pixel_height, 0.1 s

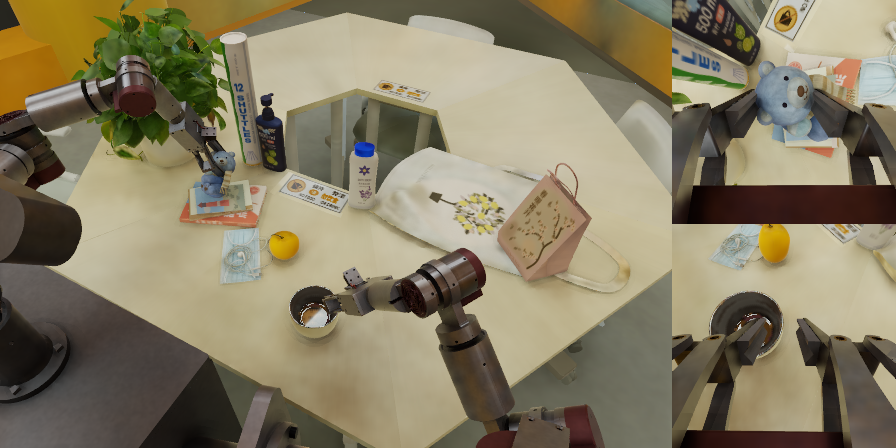R 7 806 552, -31 78 54, 86 0 50, 37. L -306 763 945, 28 91 30, 11 28 -95, 55. Camera 897, 0 73 69, 100 0 0

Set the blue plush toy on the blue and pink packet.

R339296087500500500501 L222164131500500500481
